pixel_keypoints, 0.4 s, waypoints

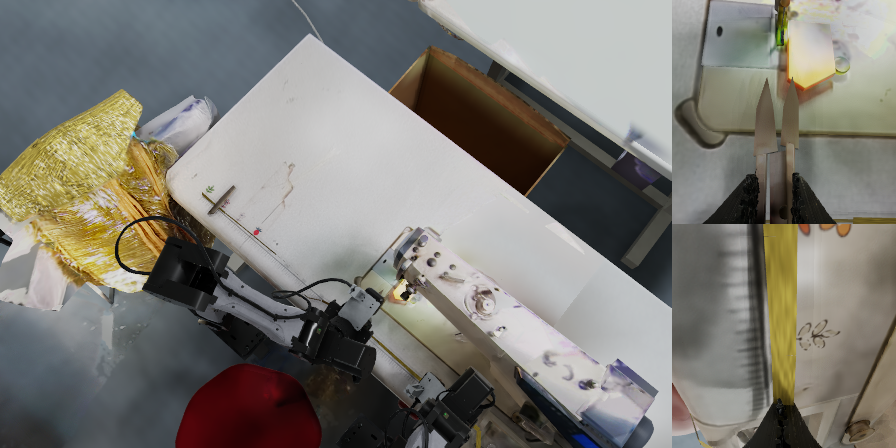R 254 385 1258, 37 27 89, 63 -78 -3, 2. L 58 184 1289, 49 -22 84, 75 60 -28, 19. Camera 1341, 0 -30 -95

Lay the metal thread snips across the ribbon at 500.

R614788500624791500629783500 L509687502537651505529642500
